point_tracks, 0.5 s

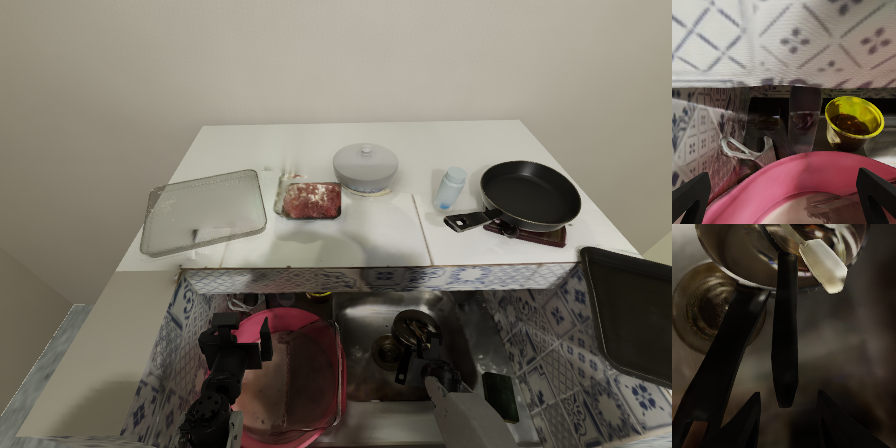R 255 416 861, 7 29 95, 99 12 -11, 35. L -197 215 648, -2 -43 90, 100 -1 2, 89. Base. Camera 1032, 0 -69 -72
0: (435.1, 377.0, 0.746)
1: (415.2, 367.3, 0.864)
2: (434.6, 370.5, 0.858)
10: (228.2, 372.2, 0.540)
11: (270.2, 323.0, 0.650)
12: (219.4, 324.1, 0.647)
base: (0.000, 0.000, 0.000)

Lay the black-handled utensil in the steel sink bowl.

0: (428.2, 365.4, 0.793)
1: (410.3, 361.2, 0.907)
2: (427.9, 364.3, 0.901)
10: (228.2, 372.2, 0.540)
11: (270.2, 323.1, 0.650)
12: (219.4, 324.2, 0.648)
base: (0.000, 0.000, 0.001)
